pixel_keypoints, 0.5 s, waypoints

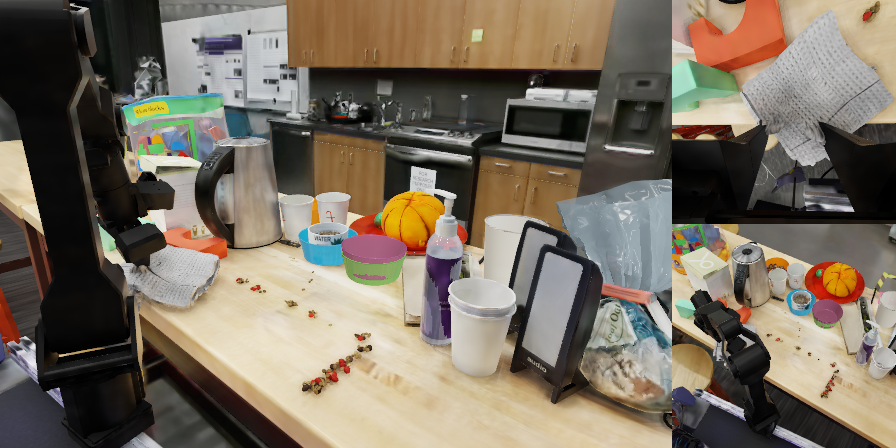R -333 52 735, 1 79 61, 65 46 -61, 53. Camera 357, 0 -94 -33

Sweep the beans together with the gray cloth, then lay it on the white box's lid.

R296448512302530495317557499
